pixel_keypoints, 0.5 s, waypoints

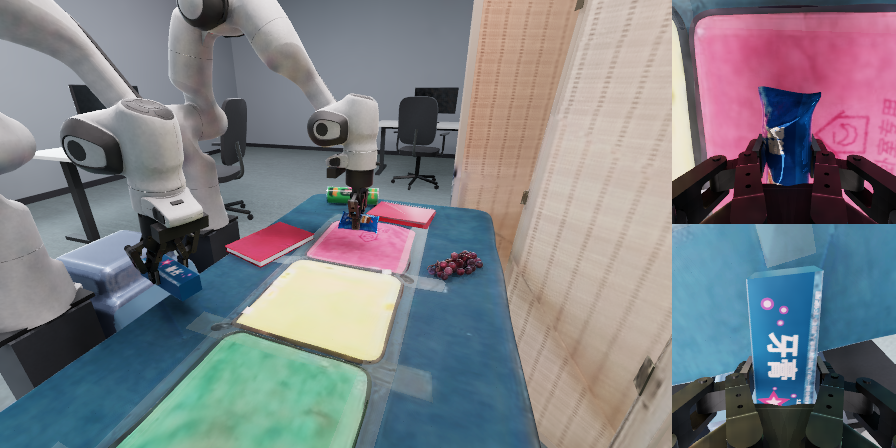R -347 97 639, -17 85 50, -59 32 -75, 46. L 63 -8 877, 0 92 39, 32 -37 87, 33. Camera 425, 0 -92 -40

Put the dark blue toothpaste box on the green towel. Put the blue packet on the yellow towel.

R326492496339563474327571520 L521431497523487502517499493
